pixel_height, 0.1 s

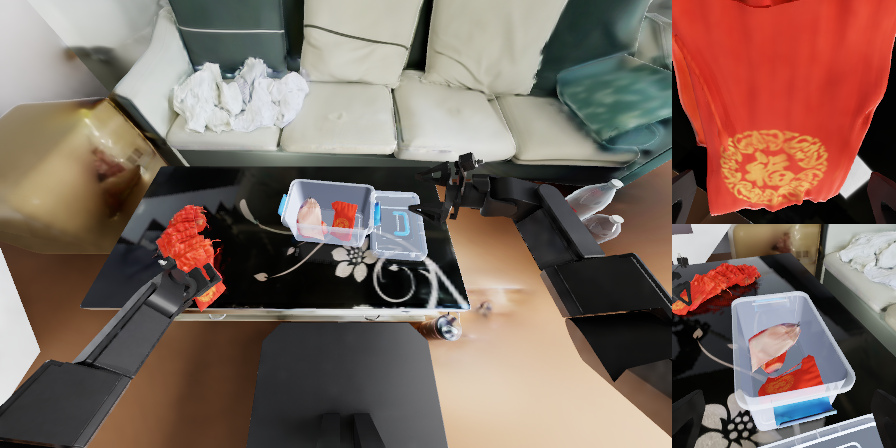R 192 407 326, -91 29 31, 33 0 95, 99. L -407 659 156, -5 98 20, 73 -11 67, 98. Base. Camera 696, -1 86 50, 100 1 0

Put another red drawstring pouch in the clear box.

R417192289 L204290031500500500502 B500500500
